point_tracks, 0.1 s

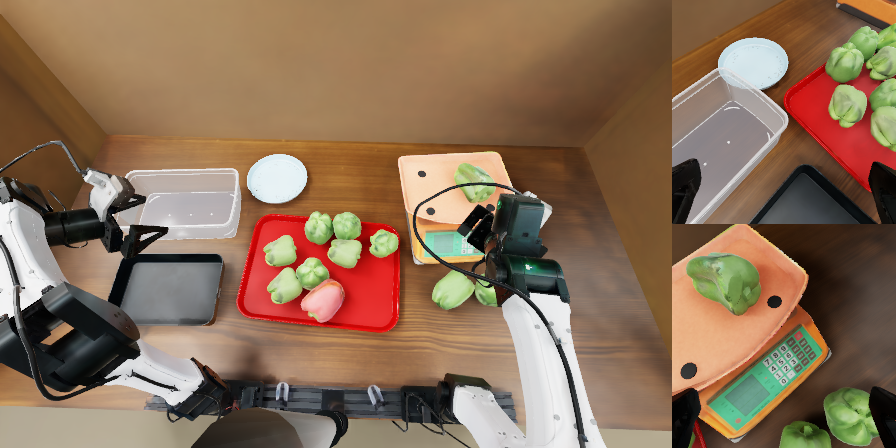R 332 17 675, 38 -21 90, 79 58 -20, 93. L -375 -18 664, 61 -18 77, 67 64 -38, 96. Camera 845, 0 -48 -88
0: (502.7, 249.0, 0.567)
1: (474.1, 216.5, 0.686)
2: (523.3, 249.0, 0.663)
10: (77.3, 226.3, 0.572)
11: (163.2, 234.0, 0.642)
12: (137.2, 197.6, 0.686)

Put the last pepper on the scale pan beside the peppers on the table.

0: (530.0, 206.2, 0.536)
1: (477.5, 186.8, 0.657)
2: (537.6, 198.1, 0.642)
10: (77.2, 226.2, 0.572)
11: (163.2, 233.9, 0.642)
12: (137.2, 197.5, 0.686)
